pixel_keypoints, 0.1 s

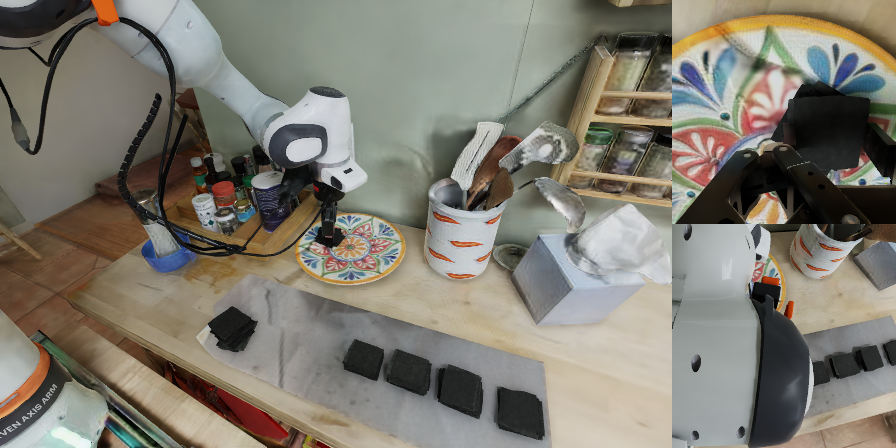R -16 20 824, 0 77 64, 6 -63 77, 55. Camera 524, -7 -81 -58

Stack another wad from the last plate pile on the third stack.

R492452497492522508494501488
